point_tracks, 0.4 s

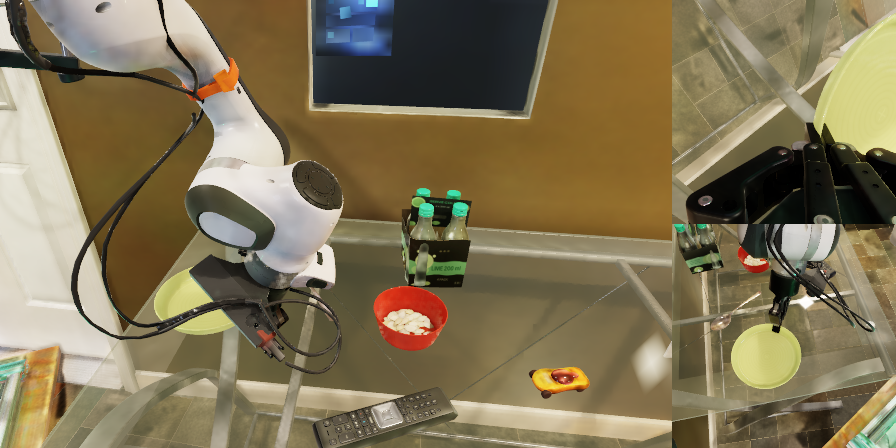R -156 157 754, -40 59 70, -70 -69 19, 3. Camera 543, 1 -86 -52
0: (264.6, 280.7, 0.670)
1: (248.8, 321.4, 0.752)
2: (239.7, 311.3, 0.756)

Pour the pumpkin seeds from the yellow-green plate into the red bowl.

0: (261.6, 281.9, 0.668)
1: (245.7, 322.0, 0.750)
2: (237.9, 313.4, 0.753)
